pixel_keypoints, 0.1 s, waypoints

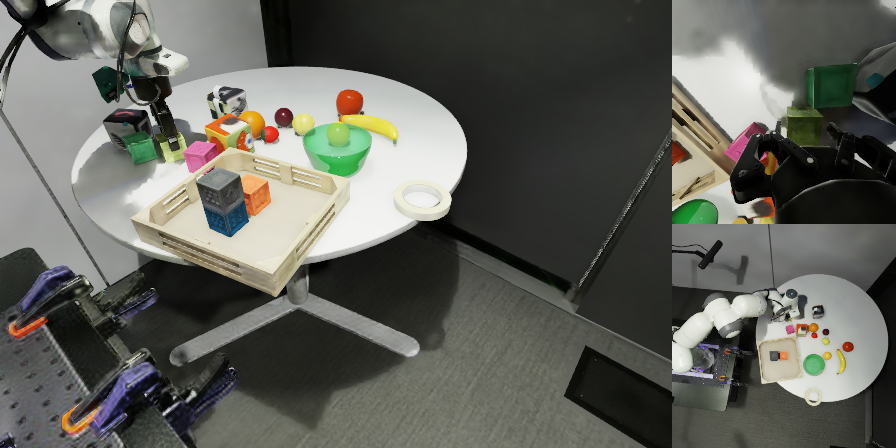R -396 -197 917, 1 75 66, -53 -55 64, 82. Camera 483, -1 -76 -65

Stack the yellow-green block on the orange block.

R320305498339386513333370485
